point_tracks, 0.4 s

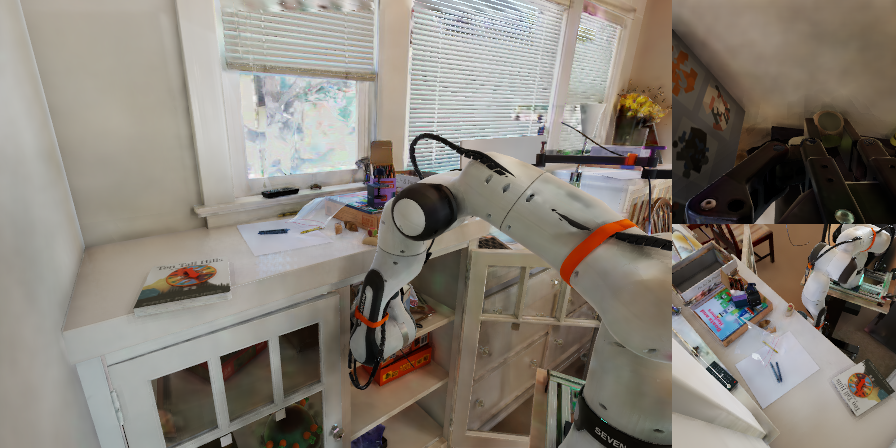R 36 375 1092, -27 62 74, -81 27 -52, 19. Camera 697, -2 -96 -29
0: (358.2, 321.7, 1.003)
1: (351.5, 333.2, 1.102)
2: (342.1, 338.4, 1.082)

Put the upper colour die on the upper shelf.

0: (358.1, 321.4, 1.003)
1: (349.1, 334.1, 1.097)
2: (344.3, 336.8, 1.086)
